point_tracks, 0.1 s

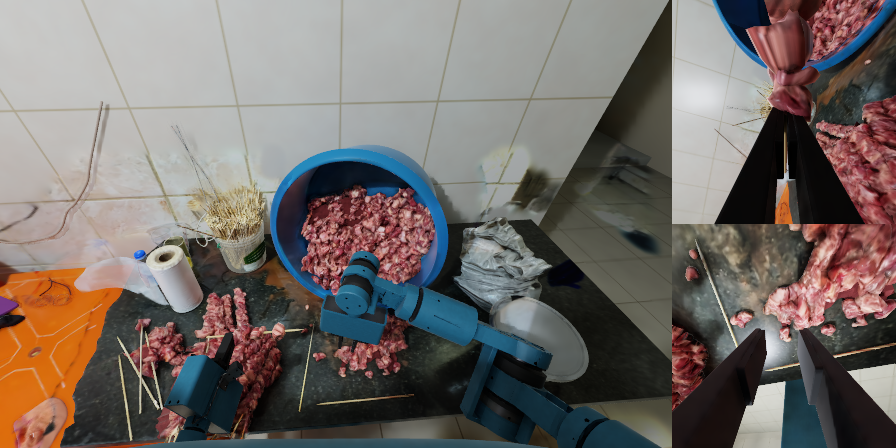R 28 303 733, -8 76 64, 97 21 -12, 25. L -232 252 636, 8 -63 77, 33 75 58, 2. Base. Camera 798, 1 -77 -63
0: (352.9, 317.7, 0.656)
1: (338.4, 341.7, 0.735)
2: (356.0, 346.4, 0.730)
10: (206.8, 399.6, 0.543)
11: (232.6, 342.0, 0.642)
12: (227.1, 336.8, 0.629)
base: (0.000, 0.000, 0.000)

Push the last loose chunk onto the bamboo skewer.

0: (349.4, 322.7, 0.679)
1: (338.7, 346.1, 0.759)
2: (355.7, 350.2, 0.752)
10: (206.8, 399.6, 0.543)
11: (232.3, 341.7, 0.641)
12: (227.4, 337.0, 0.630)
base: (0.000, 0.000, 0.003)
